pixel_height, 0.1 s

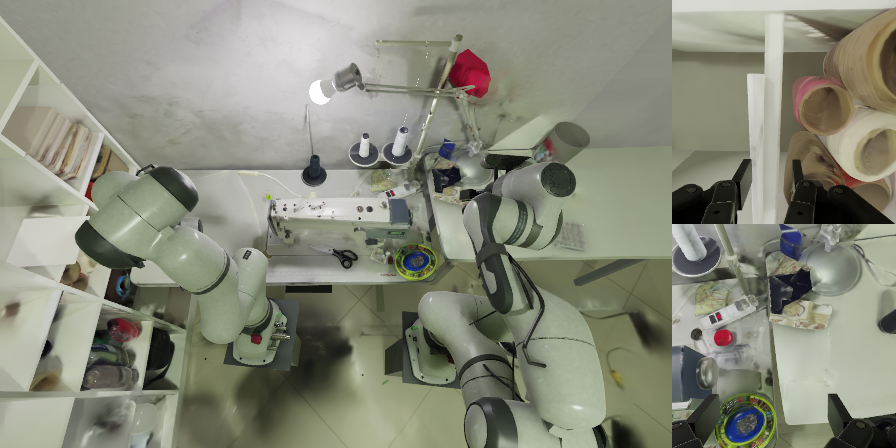R 438 801 503, 4 89 44, 100 0 -9, 88. L -784 950 430, -99 3 -10, 3 100 0, 37. Camera 1186, 1 89 46, 100 -1 0

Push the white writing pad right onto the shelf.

R478199385500500500501 L092240238500501500499
